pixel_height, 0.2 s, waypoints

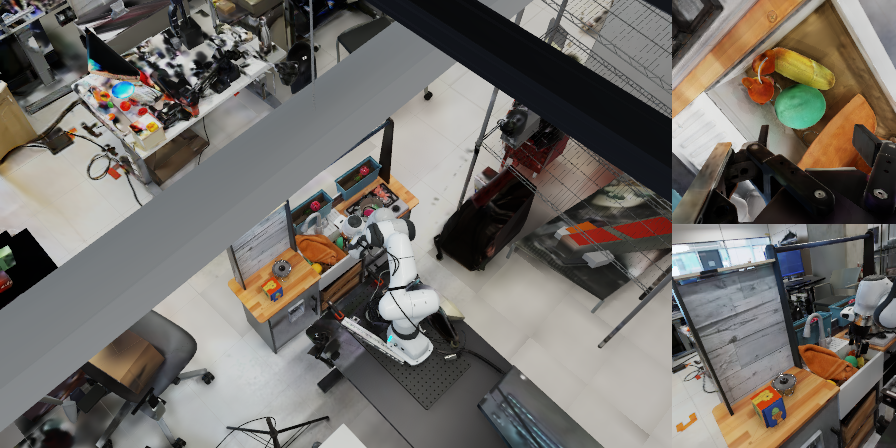R 68 2978 1682, -13 96 25, 5 25 -97, 82. Camera 3153, 1 86 51, 100 -1 0

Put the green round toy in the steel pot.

R343240153504488500501
